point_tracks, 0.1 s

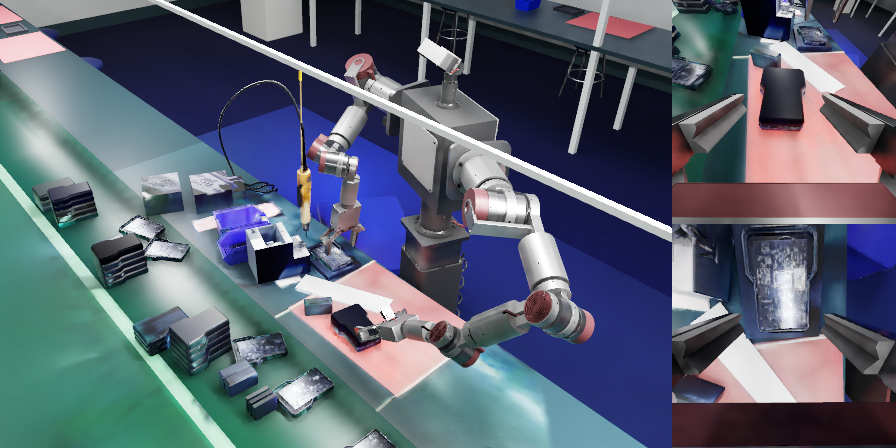R 13 85 2080, -11 72 69, 85 -30 44, 83. L 96 275 1764, -41 7 91, 85 -33 41, 83. Camera 1320, 0 -83 -56
0: (344.1, 223.6, 1.997)
1: (326.5, 255.0, 2.057)
2: (353.0, 245.1, 2.103)
10: (391.9, 326.4, 1.655)
11: (385.9, 315.9, 1.785)
12: (355.3, 330.6, 1.743)

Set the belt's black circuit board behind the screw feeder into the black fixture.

done
